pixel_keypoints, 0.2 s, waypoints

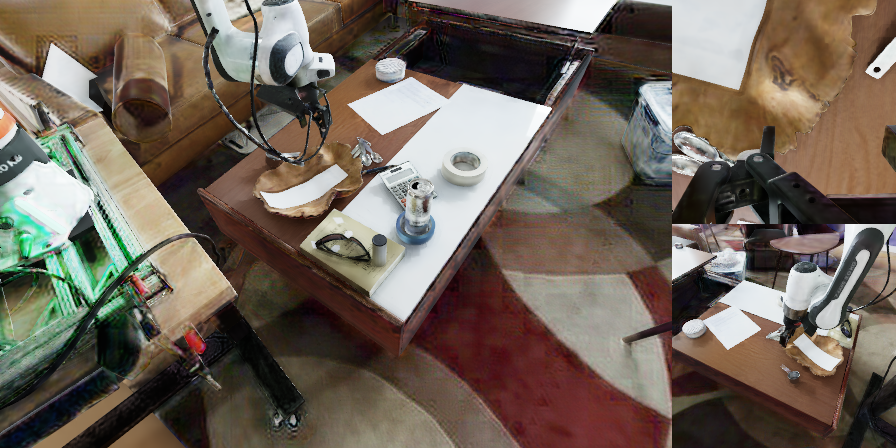R -62 -263 997, 16 55 82, -75 -47 46, 73. Camera 725, -11 -62 -78

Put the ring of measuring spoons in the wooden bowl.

R502308510525362520492354508
